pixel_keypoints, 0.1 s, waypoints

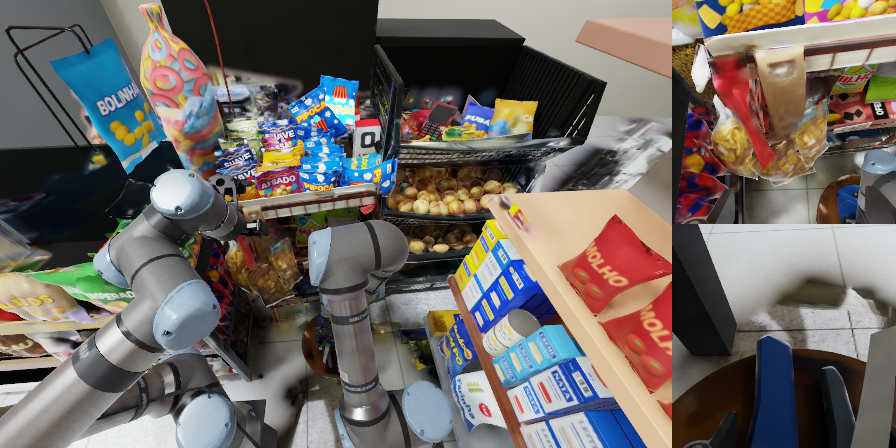R -3 516 1050, 9 99 10, -100 9 -2, 88. L -241 31 694, -3 25 97, 100 -5 4, 88. Camera 1404, -1 -68 -73

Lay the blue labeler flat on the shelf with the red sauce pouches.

R497650499513691500486695500
